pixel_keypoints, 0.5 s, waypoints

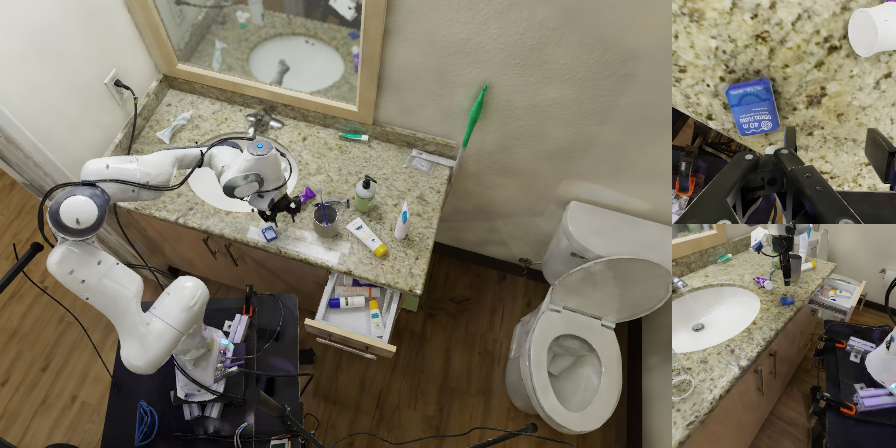R -170 -9 1421, 10 56 82, 95 -29 9, 54. Camera 1332, 0 -45 -89

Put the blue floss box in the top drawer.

R426479506421517504445500511
